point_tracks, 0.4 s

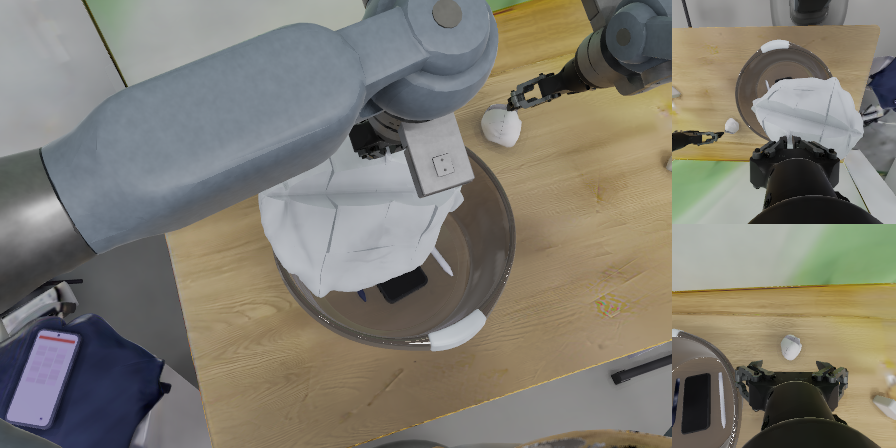R 322 -197 928, -11 7 99, 95 -28 13, 103. L 58 -87 690, -1 11 99, -95 31 -4, 12. Camera 948, 0 -42 -91
0: (575.9, 77.1, 0.810)
1: (501.7, 111.0, 0.921)
2: (571.4, 91.8, 0.936)
10: (396.0, 122.8, 0.570)
11: (372.0, 155.3, 0.689)
12: (397.2, 147.2, 0.690)

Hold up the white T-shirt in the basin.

0: (575.9, 77.1, 0.809)
1: (501.7, 110.9, 0.921)
2: (571.4, 91.6, 0.936)
10: (396.3, 114.8, 0.559)
11: (376.8, 147.0, 0.678)
12: (393.0, 141.8, 0.679)
